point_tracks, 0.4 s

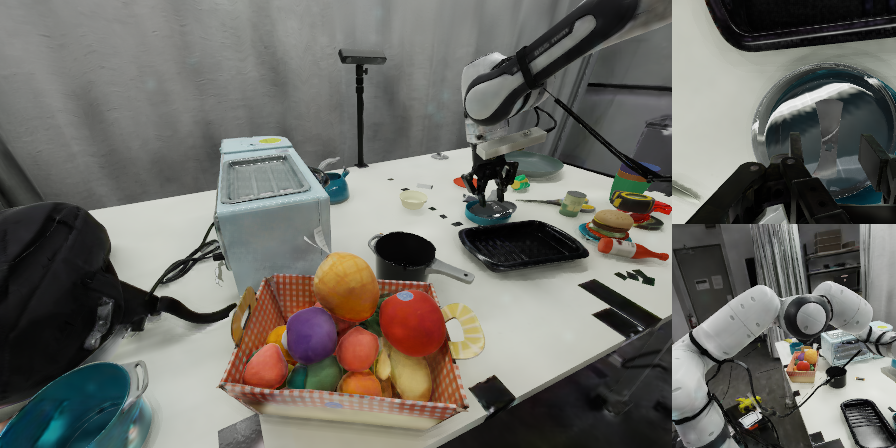R 421 -64 738, 28 89 36, -96 28 7, 44. Camera 403, -3 -85 -53
0: (488.2, 157.1, 0.695)
1: (503.5, 197.1, 0.736)
2: (479.8, 203.8, 0.740)

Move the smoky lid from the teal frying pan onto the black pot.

0: (489.2, 158.3, 0.694)
1: (503.7, 198.3, 0.737)
2: (480.1, 204.8, 0.741)
